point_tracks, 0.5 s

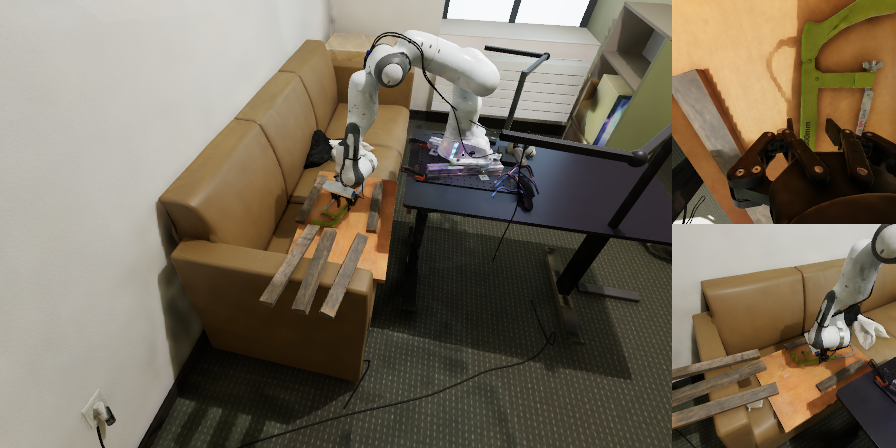R 37 -79 1735, -2 74 68, -88 -33 34, 51. Camera 1197, 0 -73 -68
0: (344.9, 186.6, 1.654)
1: (350.7, 209.6, 1.723)
2: (337.2, 204.8, 1.747)

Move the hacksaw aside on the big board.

0: (344.6, 188.5, 1.662)
1: (350.3, 211.3, 1.731)
2: (337.0, 206.5, 1.755)
